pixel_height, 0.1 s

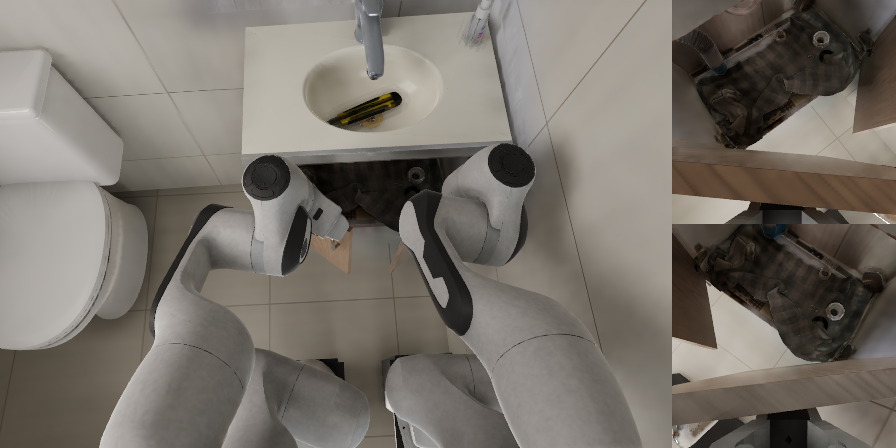R 208 823 326, -10 98 17, 80 -2 60, 0. L -75 825 321, 12 97 20, 83 1 -55, 0. Camera 1199, -2 94 33, 100 2 0

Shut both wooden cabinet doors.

R438200372507516507500 L312205371506484494500
